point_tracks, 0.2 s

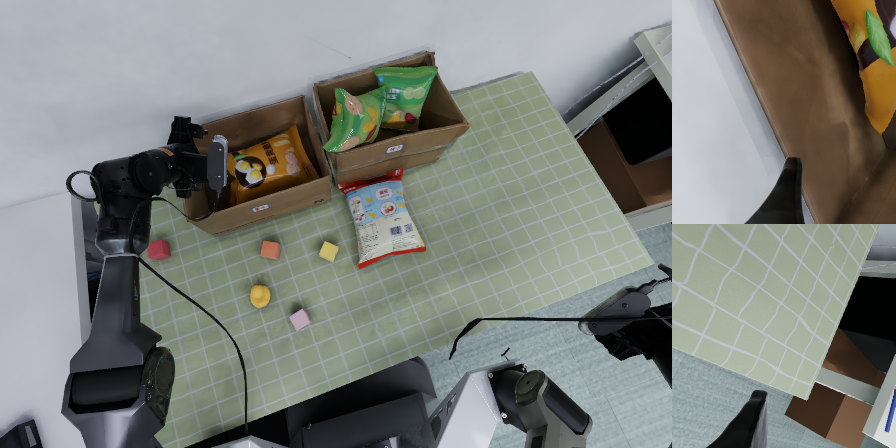R 468 110 497, 36 -39 85, 43 -74 -52, 99. L -269 -142 636, 4 -37 93, -16 92 37, 72. Camera 763, 0 -26 -97
0: (678.9, 350.5, 0.395)
1: (603.3, 316.9, 0.528)
2: (674.1, 268.9, 0.466)
10: (169.5, 164.2, 0.525)
11: (201.0, 175.0, 0.653)
12: (201.2, 128.9, 0.619)

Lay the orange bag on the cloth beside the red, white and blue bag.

0: (678.9, 350.7, 0.395)
1: (603.2, 317.0, 0.528)
2: (674.6, 268.8, 0.465)
10: (174.4, 166.4, 0.541)
11: (203.8, 176.6, 0.669)
12: (204.4, 132.1, 0.636)
